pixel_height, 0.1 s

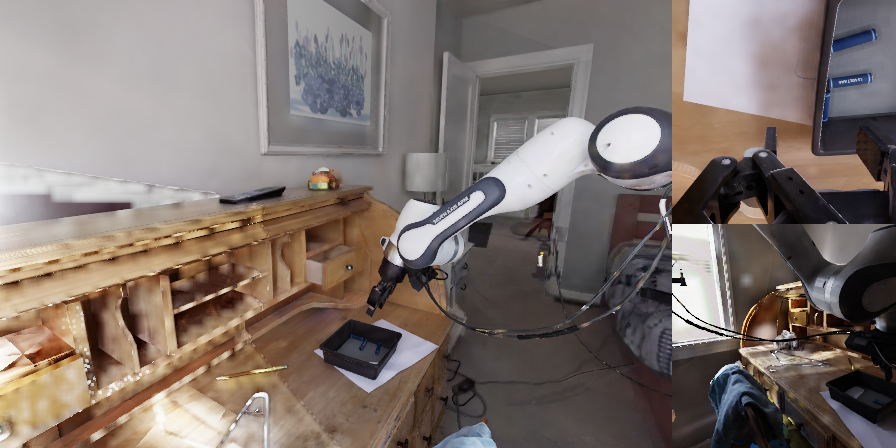R 108 438 870, -33 93 16, -53 -5 -85, 61. Camera 537, 0 21 98, 100 1 0

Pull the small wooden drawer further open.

R369311082499499497499
